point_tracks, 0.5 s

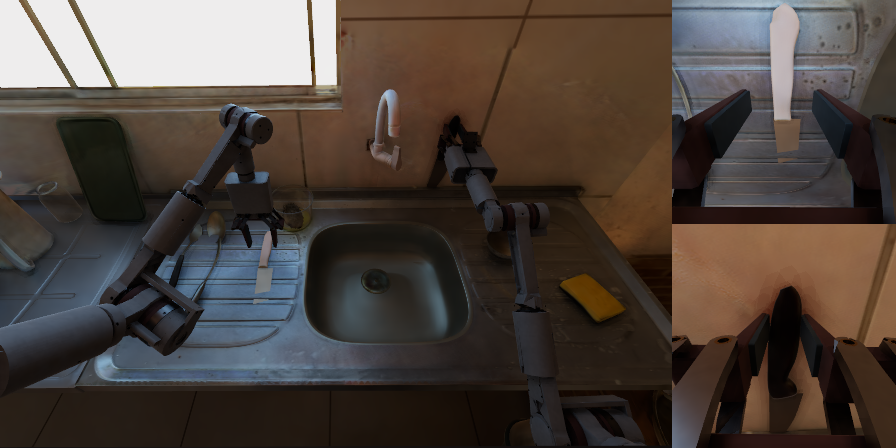R 290 -231 790, 4 -70 71, 100 2 -3, 28. L -181 45 786, 1 74 67, 100 -1 -1, 55. Base. Head 0 46. Camera 648, -1 -70 -72
0: (465.5, 157.2, 0.705)
1: (443.5, 130.1, 0.791)
2: (463.2, 130.4, 0.789)
10: (253.3, 203.9, 0.705)
11: (277.7, 242.1, 0.785)
12: (247.1, 242.4, 0.786)
base: (0.000, 0.000, 0.000)
head: (0.000, 0.799)

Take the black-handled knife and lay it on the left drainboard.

0: (468.2, 151.0, 0.692)
1: (451.3, 124.7, 0.778)
2: (459.7, 124.8, 0.777)
10: (253.3, 203.9, 0.705)
11: (277.9, 242.1, 0.785)
12: (246.9, 242.4, 0.786)
head: (0.000, 0.798)
